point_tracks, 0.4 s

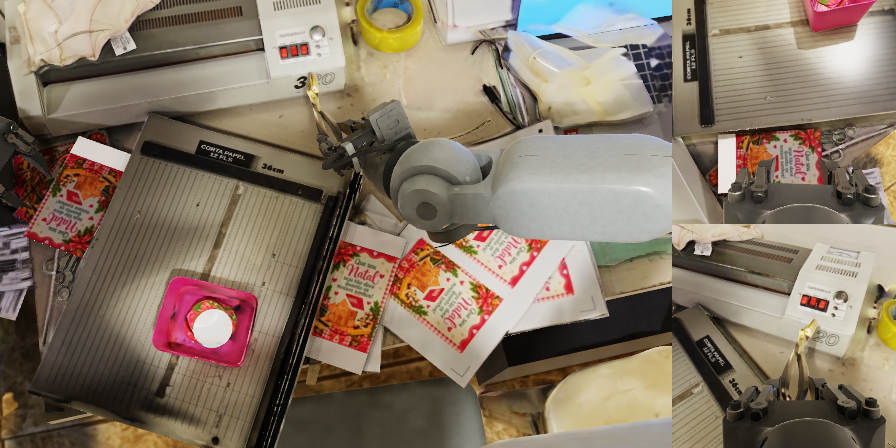R -9 -131 1009, -39 -29 87, 83 -53 19, 32. L -402 -47 947, 21 41 89, -40 86 -31, 51. Camera 1022, 0 -34 -94
0: (366.0, 148.9, 0.904)
1: (314.8, 141.6, 1.003)
2: (345.1, 123.1, 1.014)
10: (-22.8, 143.2, 0.840)
11: (21.8, 211.8, 0.936)
12: (50.0, 167.1, 0.958)

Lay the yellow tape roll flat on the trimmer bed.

0: (352.8, 186.1, 0.904)
1: (297.2, 189.7, 0.997)
2: (304.3, 178.3, 1.003)
10: (-22.9, 143.3, 0.840)
11: (21.9, 211.5, 0.936)
12: (49.6, 167.5, 0.958)
